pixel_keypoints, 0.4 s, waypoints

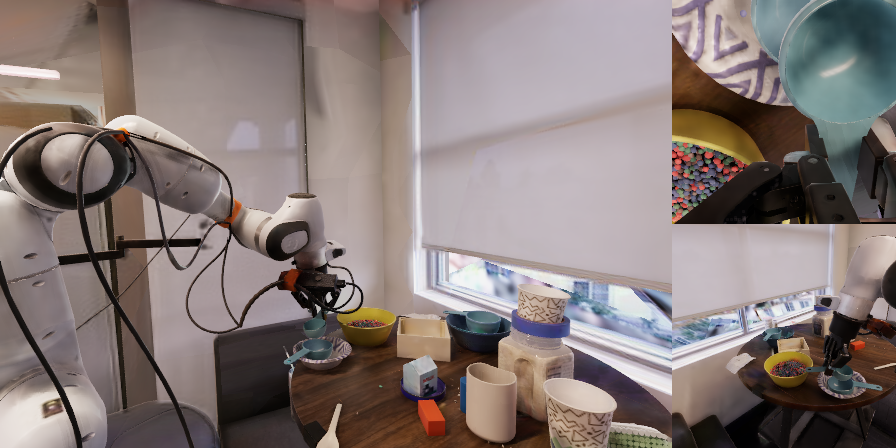R -44 250 890, 10 93 36, -97 1 24, 21. Camera 407, -2 -100 -7

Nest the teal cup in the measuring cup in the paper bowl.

R480588503489645505482644500
